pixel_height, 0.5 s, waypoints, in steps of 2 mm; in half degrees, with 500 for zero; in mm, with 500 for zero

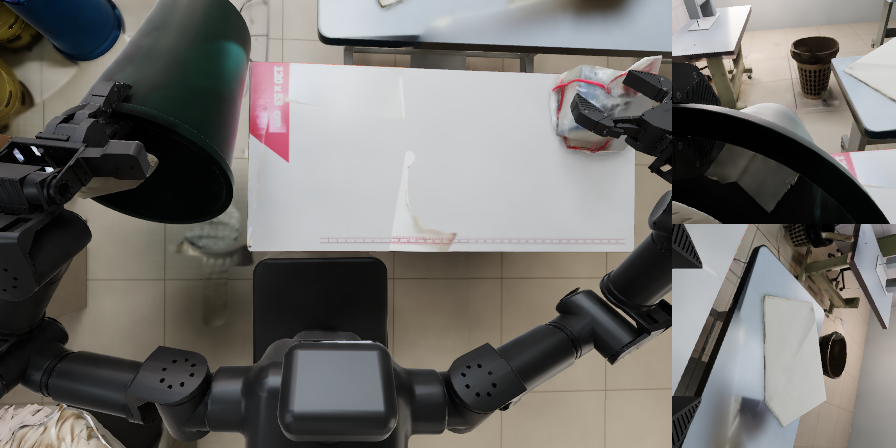R 525 613 265, -31 60 73, 92 0 40, 108. L -338 620 225, 7 64 76, -5 77 -64, 23. Camera 1754, 6 100 0, 100 -6 0

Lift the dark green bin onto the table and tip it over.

R593083570 L138072620520534495477
